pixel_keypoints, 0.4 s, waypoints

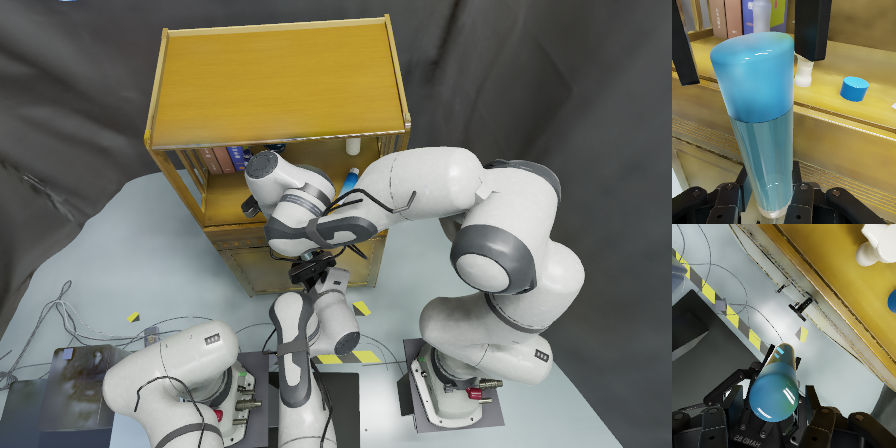R -103 43 1087, 12 44 89, 64 -72 27, 56. L -90 84 1181, -33 -55 77, 90 -42 9, 34. Camera 1081, -2 -46 -89

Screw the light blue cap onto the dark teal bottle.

R446471487442513493465483492 L481583499472541498466546501
